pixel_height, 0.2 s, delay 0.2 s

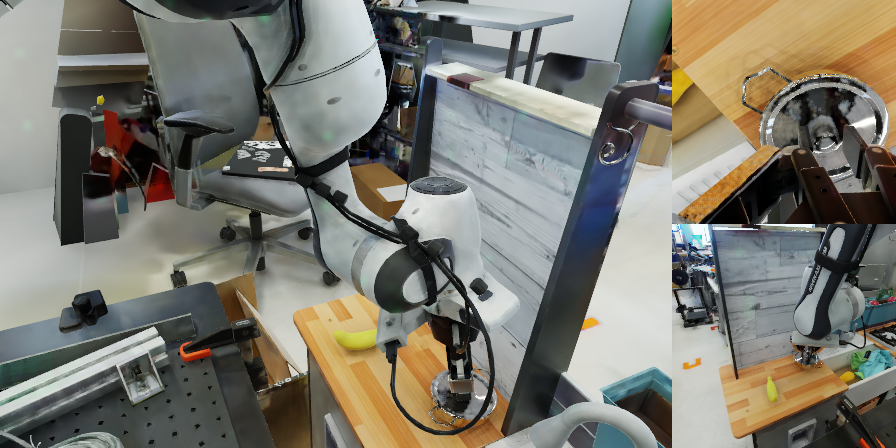R 193 591 532, 20 98 -2, 14 0 99, 26. Camera 639, 0 50 87, 100 0 0

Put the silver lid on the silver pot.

R448367095499501500558
